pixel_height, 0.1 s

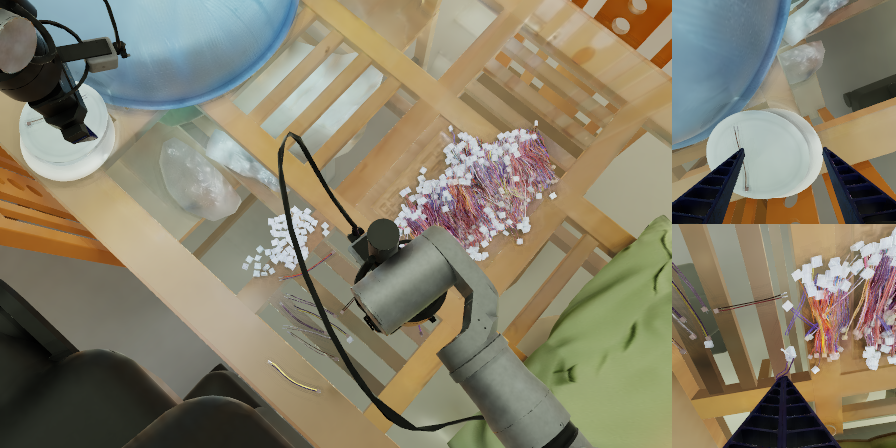R 107 928 87, 3 100 3, 79 -4 62, 2. L -403 891 388, 9 99 7, 45 2 -89, 80. Camera 996, 0 97 23, 100 0 0

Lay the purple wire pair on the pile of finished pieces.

R409299072502499498498 L104126105500508500499
